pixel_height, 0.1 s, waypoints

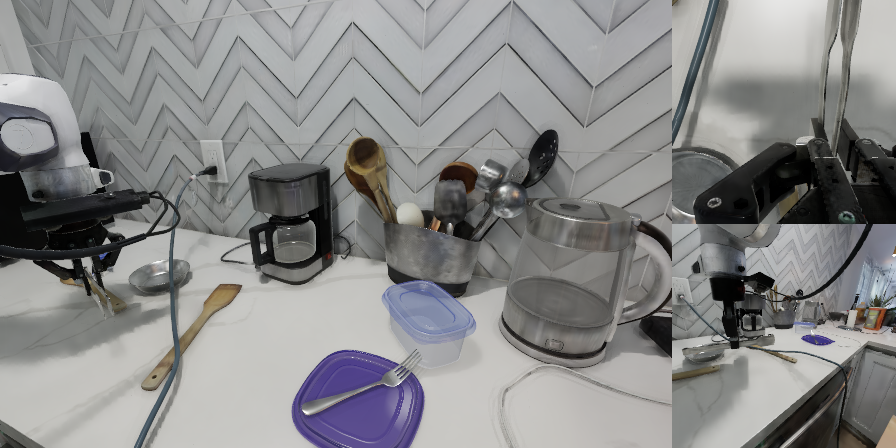R -447 304 515, 1 100 -3, -71 -2 -71, 14. Camera 405, -1 36 93, 100 3 0

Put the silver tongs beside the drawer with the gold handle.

R073292082504500501486
